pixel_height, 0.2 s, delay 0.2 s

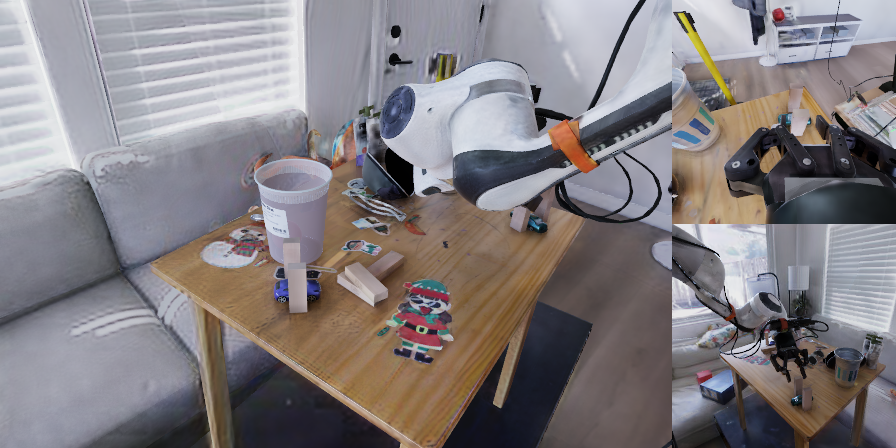R 324 366 693, 72 56 41, 49 0 -87, 51. Camera 434, 1 52 85, 100 -1 0

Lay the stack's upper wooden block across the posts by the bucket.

R515188089499503503499
